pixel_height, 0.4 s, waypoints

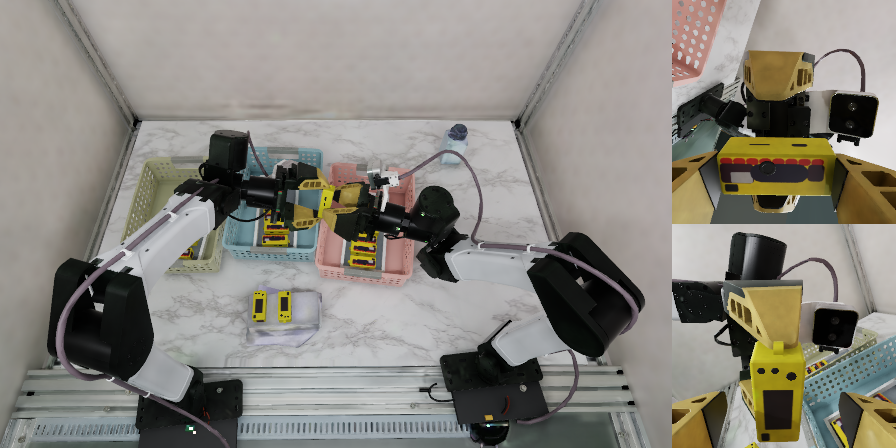R -2 610 403, -97 -8 23, 17 43 88, 70. L -18 604 407, 98 20 -1, 19 -89 42, 60. Camera 856, 1 86 51, 100 -1 0

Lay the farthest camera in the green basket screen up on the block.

R330203250499497503496 L322201251498500500489
